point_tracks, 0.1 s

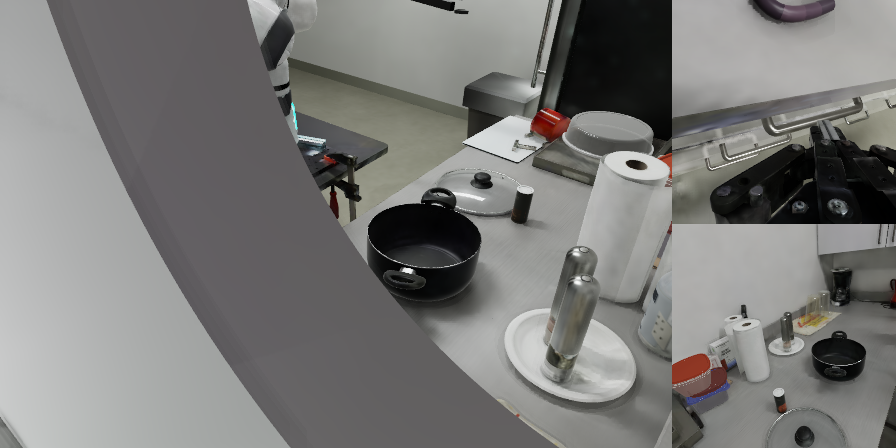R -518 142 1267, -76 54 37, -39 -83 40, 0. Camera 781, 0 -83 -56
0: (142.1, 259.2, 1.223)
1: (110.1, 289.9, 1.263)
2: (108.1, 282.3, 1.271)

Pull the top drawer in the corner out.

0: (141.4, 258.3, 1.222)
1: (109.6, 289.1, 1.263)
2: (107.6, 281.4, 1.271)
